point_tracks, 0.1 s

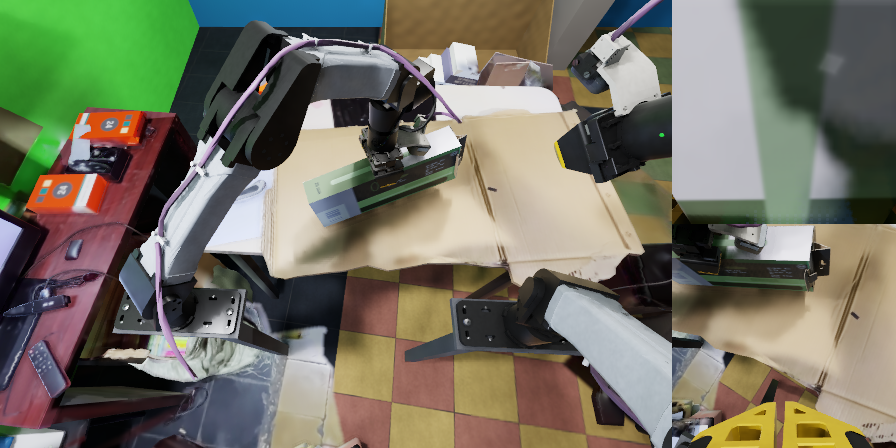R 291 -95 402, -20 -4 98, 91 -39 17, 0. L 96 -122 702, 6 47 88, 28 84 -46, 60. Camera 742, -3 -43 -90
0: (687.1, 123.0, 0.285)
1: (559.6, 151.7, 0.401)
2: (572.1, 146.2, 0.404)
10: (383.2, 129.1, 0.596)
11: (385.6, 182.8, 0.684)
12: (373.3, 155.2, 0.721)

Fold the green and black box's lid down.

0: (686.0, 123.0, 0.285)
1: (558.5, 150.8, 0.401)
2: (570.8, 145.1, 0.404)
10: (380.9, 136.6, 0.625)
11: (379.6, 183.9, 0.719)
12: (370.7, 160.6, 0.747)
